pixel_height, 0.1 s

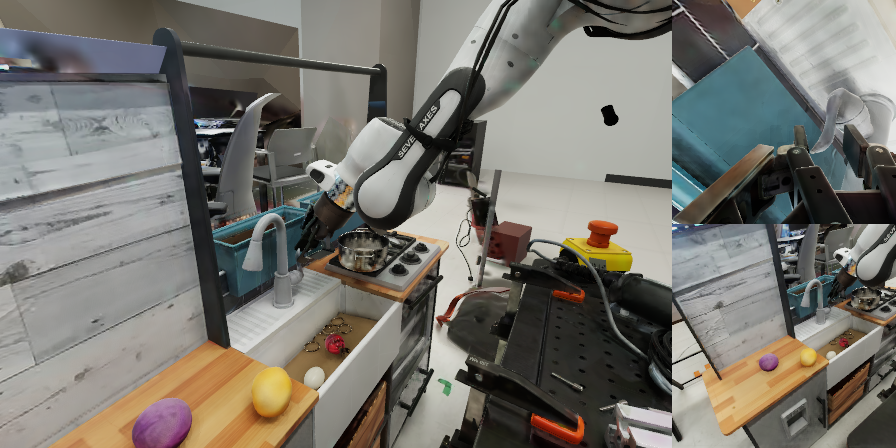R -74 329 721, -52 82 24, 24 41 -88, 33. Camera 542, 0 34 94, 100 0 0

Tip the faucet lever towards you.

R299256206499500498500
